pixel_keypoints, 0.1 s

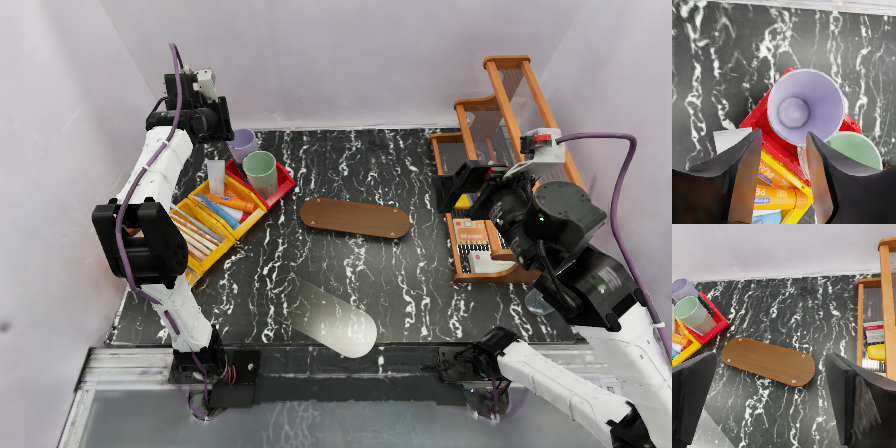R 216 -79 587, -23 -76 61, 95 -5 30, 90. L -284 -232 879, 5 -35 94, 99 -10 -9, 32. Camera 849, -2 -51 -86

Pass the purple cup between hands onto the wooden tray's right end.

R663512500 L371369518400358515379362515
